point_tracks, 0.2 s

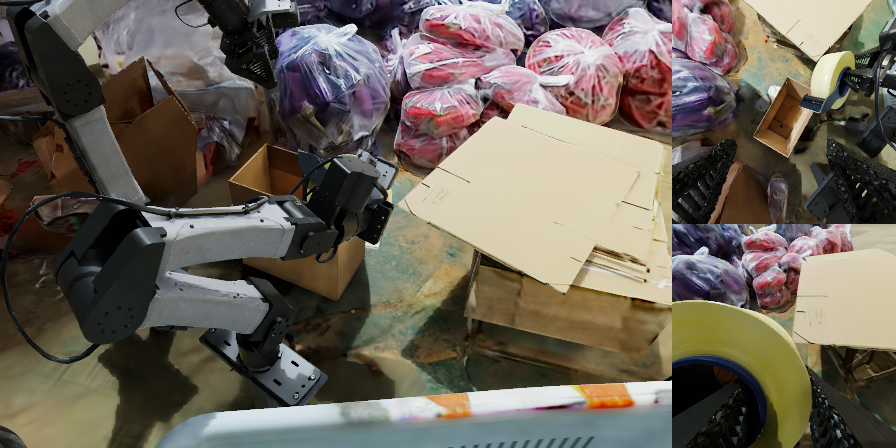R 67 -34 877, 41 -21 89, 85 45 -29, 47. L -112 -268 860, 49 57 66, 5 74 -67, 93. Camera 929, 0 -70 -71
0: (347.2, 218.6, 0.771)
1: (357.8, 196.4, 0.887)
2: (391.1, 213.2, 0.868)
10: (225.9, 7.2, 0.780)
11: (268.8, 85.7, 0.822)
12: (271.6, 50.2, 0.897)

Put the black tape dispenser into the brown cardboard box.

0: (343.7, 177.0, 0.767)
1: (359.4, 153.2, 0.873)
2: (371.7, 156.0, 0.867)
10: (224.0, 7.1, 0.785)
11: (268.8, 84.1, 0.817)
12: (273.0, 52.1, 0.898)
